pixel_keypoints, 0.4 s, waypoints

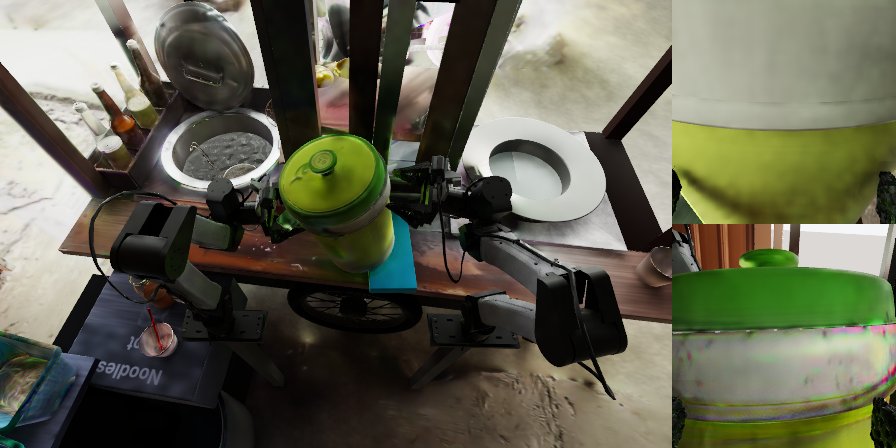R 127 -74 727, -98 -22 4, 21 -83 51, 90. L -85 -29 831, 100 -3 -2, 1 85 -53, 94. Camera 855, -3 -55 -83

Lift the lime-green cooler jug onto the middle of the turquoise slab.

R617475493559484497566426492 L421470472470497469470438469
